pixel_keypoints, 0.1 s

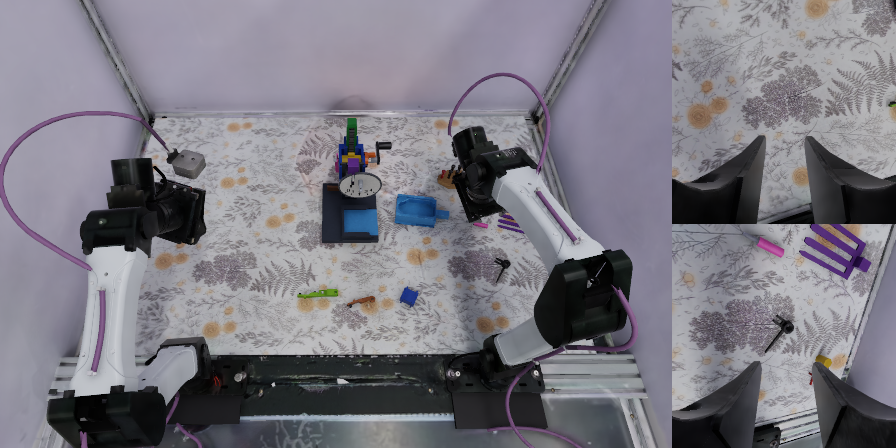R 327 -25 932, 32 10 94, 90 -35 -27, 40. L -273 1 841, 22 -16 96, 95 27 -17, 30. Camera 958, 0 -51 -86

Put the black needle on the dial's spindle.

R664469510644501504670486513 L322518500370505501349496499
